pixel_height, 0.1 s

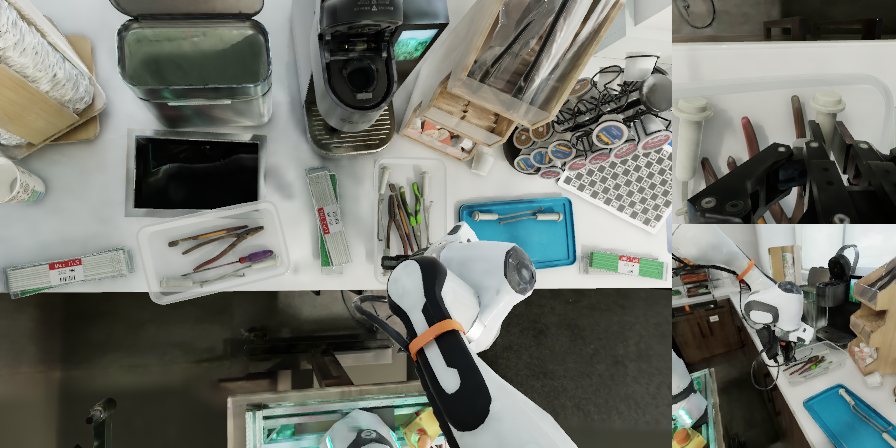R 256 852 -29, -28 96 1, -96 -28 5, 14. Camera 891, 16 98 6, 99 -16 0

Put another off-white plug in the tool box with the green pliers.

R389263039499500500489
